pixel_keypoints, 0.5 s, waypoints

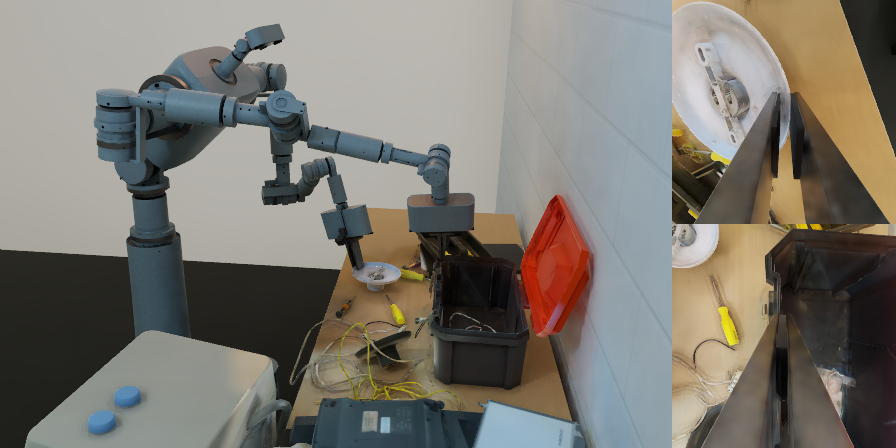R 270 73 1772, 12 75 65, 99 -3 -15, 0. L 65 121 2063, 26 95 14, -73 11 67, 7. Camera 878, 0 -94 -34

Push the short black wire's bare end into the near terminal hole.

R604490507603543506611541506 L511503500519561499524560501
